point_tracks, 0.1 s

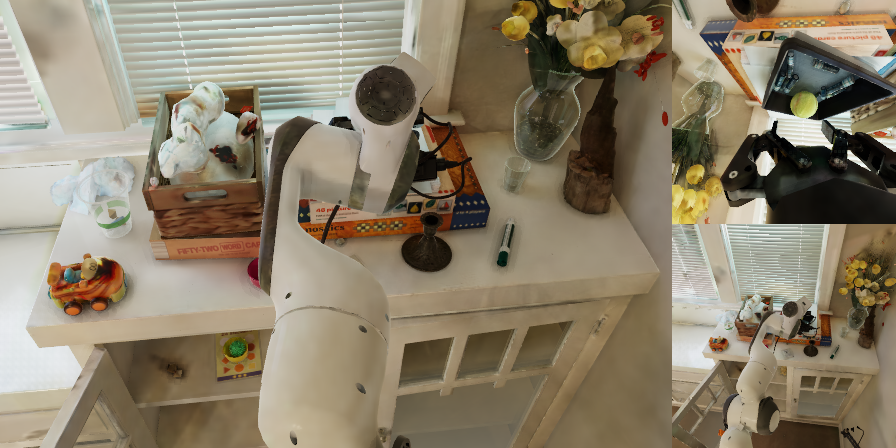R 71 -168 968, 4 -7 100, -99 11 5, 77. Camera 1170, 0 -71 -71
0: (379.1, 119.0, 0.848)
1: (404.7, 124.1, 0.966)
2: (348.9, 130.7, 0.970)

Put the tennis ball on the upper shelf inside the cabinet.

0: (373.2, 124.2, 0.873)
1: (398.6, 128.7, 0.991)
2: (343.9, 134.2, 0.995)
